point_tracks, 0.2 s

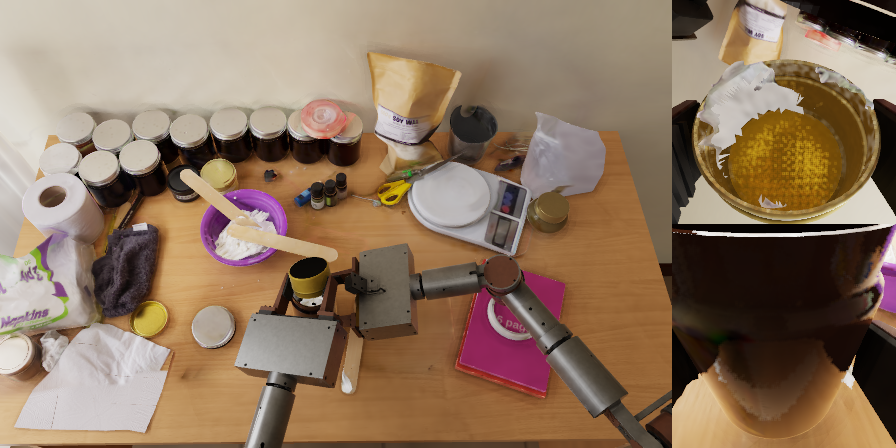R -12 128 972, -93 19 30, 3 -81 59, 71. L -40 94 892, 24 -85 47, -90 -1 44, 64. Camera 989, 0 -49 -87
0: (398.1, 289.8, 0.935)
1: (327.5, 325.7, 0.945)
2: (329.4, 277.4, 0.998)
10: (288.1, 360.8, 0.836)
11: (286.1, 283.9, 0.910)
12: (334.5, 287.1, 0.874)

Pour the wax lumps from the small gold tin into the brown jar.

0: (413.5, 289.9, 0.926)
1: (341.3, 310.0, 0.951)
2: (343.8, 282.9, 0.979)
10: (275.9, 358.8, 0.832)
11: (273.9, 284.8, 0.912)
12: (316.1, 280.9, 0.868)
